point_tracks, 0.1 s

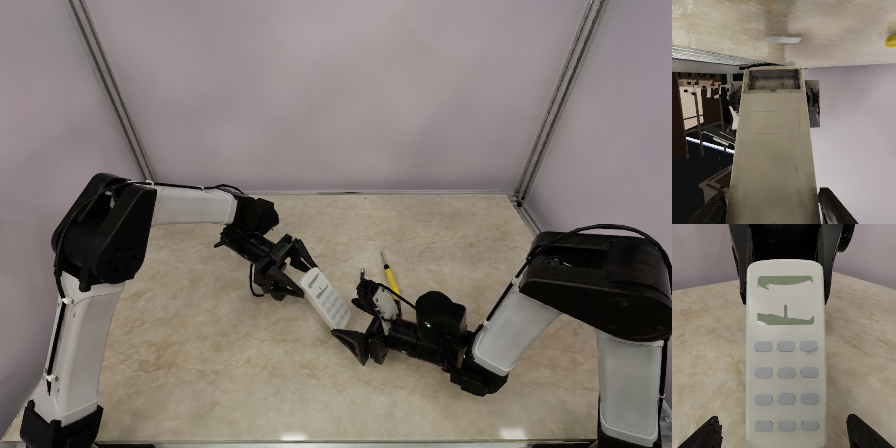R 23 179 667, -85 -15 50, 49 -56 67, 75. L -55 111 672, 84 49 -22, 49 -56 67, 53. Camera 644, -1 -77 -64
0: (408.3, 337.5, 0.607)
1: (336.0, 336.8, 0.636)
2: (359.3, 300.2, 0.699)
10: (257.6, 250.1, 0.698)
11: (317.3, 269.6, 0.696)
12: (296.5, 294.9, 0.648)

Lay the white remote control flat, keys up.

0: (400.0, 332.7, 0.613)
1: (329.0, 331.8, 0.643)
2: (352.7, 296.5, 0.705)
10: (257.6, 250.2, 0.698)
11: (311.8, 276.3, 0.682)
12: (302.7, 287.4, 0.661)
